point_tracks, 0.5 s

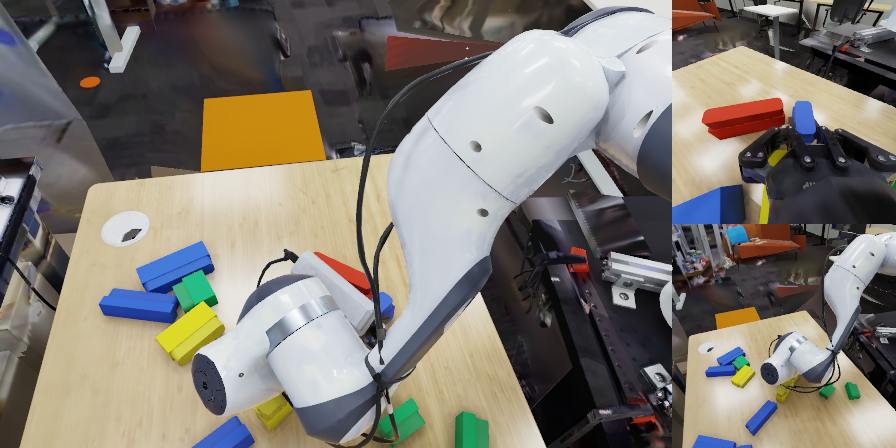R 63 152 763, 59 -6 81, 70 54 -47, 32. Camera 717, 1 -65 -76
0: (331.0, 332.8, 0.667)
1: (362.6, 305.3, 0.775)
2: (385.4, 324.9, 0.751)

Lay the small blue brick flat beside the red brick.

0: (330.3, 335.1, 0.666)
1: (368.5, 313.8, 0.768)
2: (377.3, 321.7, 0.758)
